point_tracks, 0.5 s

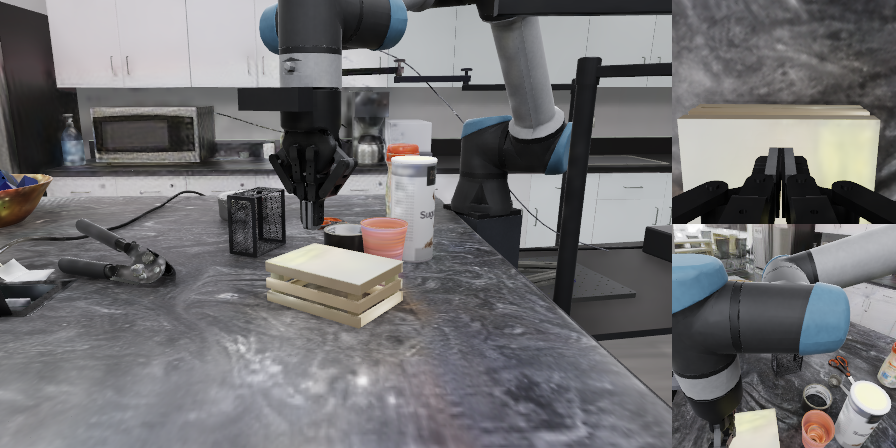R -31 -13 651, 0 97 24, -81 -14 57, 1. Camera 276, 0 -97 -24
0: (310.9, 118.8, 0.622)
1: (318.6, 215.2, 0.645)
2: (305.7, 213.1, 0.657)

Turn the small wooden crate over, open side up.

0: (307.9, 160.2, 0.623)
1: (315.0, 255.1, 0.645)
2: (302.7, 252.3, 0.657)
